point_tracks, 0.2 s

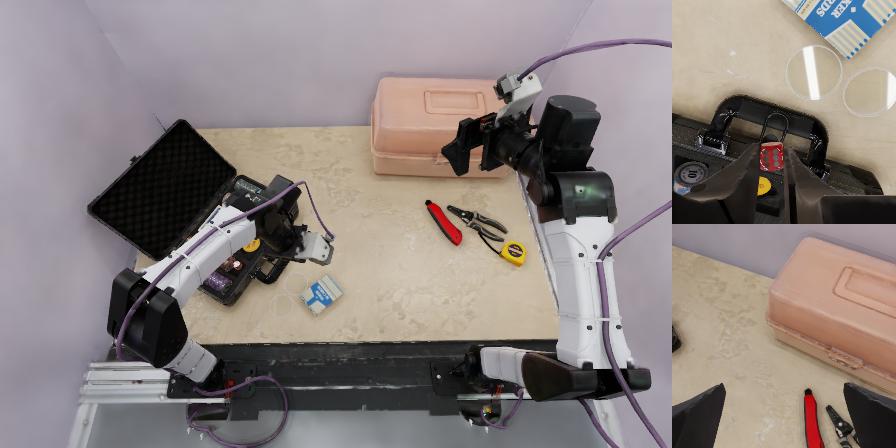R 247 -157 683, -40 -56 72, 90 -38 20, 90. L -118 72 878, 32 44 84, -23 90 -38, 17. Camera 925, -1 -47 -88
0: (516.5, 169.3, 0.596)
1: (443.2, 150.2, 0.672)
2: (492.1, 130.4, 0.694)
10: (262.8, 233.0, 0.777)
11: (284.8, 261.1, 0.870)
12: (289.3, 246.7, 0.885)

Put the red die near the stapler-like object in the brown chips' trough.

0: (516.4, 169.3, 0.596)
1: (443.1, 150.2, 0.672)
2: (492.0, 130.4, 0.693)
10: (243.6, 236.1, 0.771)
11: (265.1, 263.7, 0.866)
12: (268.5, 256.2, 0.875)
